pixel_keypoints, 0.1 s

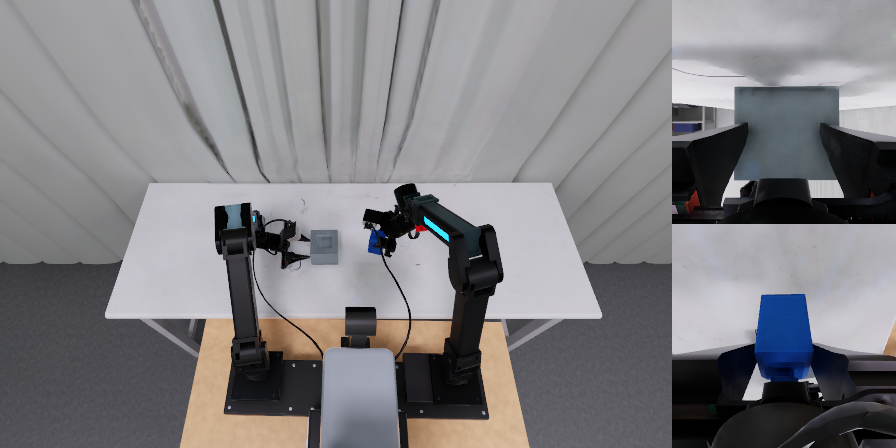R 131 47 1135, -46 37 81, -27 81 -52, 46. L -97 83 1237, 91 20 35, -1 -85 53, 60. Camera 1132, 0 -53 -85

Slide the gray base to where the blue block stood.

R566497492542515482542522503 L446524505480519504479555499
